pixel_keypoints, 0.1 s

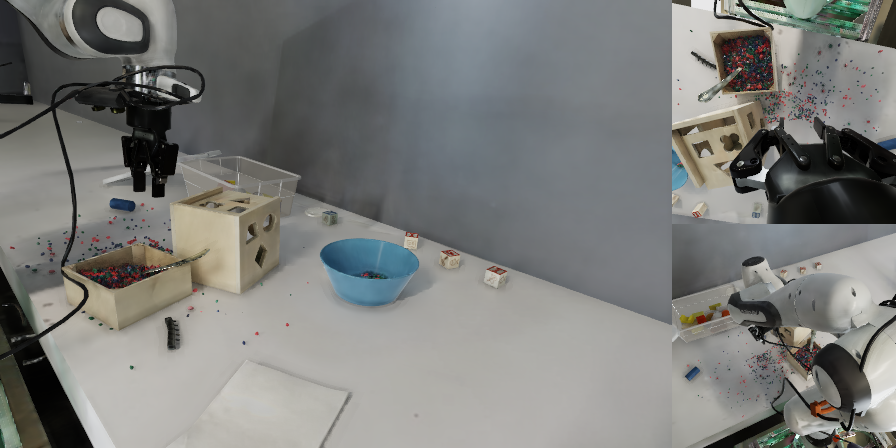R -355 -64 777, -10 97 22, -83 -21 52, 56. Camera 360, 6 -94 -33

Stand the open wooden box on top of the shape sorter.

R299364442312472444285459448
